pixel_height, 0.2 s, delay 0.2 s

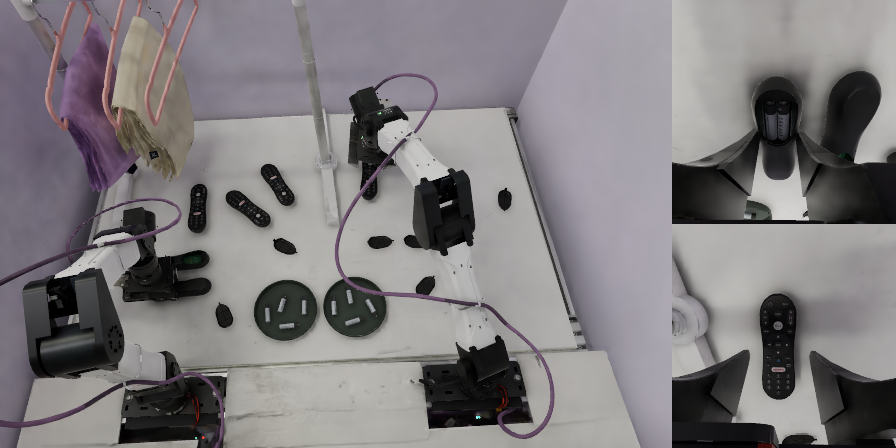R 81 913 712, 3 88 48, 100 0 -8, 66. L -389 949 382, -21 98 1, -16 -4 99, 41. Camera 967, -1 86 50, 100 1 0

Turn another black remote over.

R371163055500500500501 L171291017498500499489
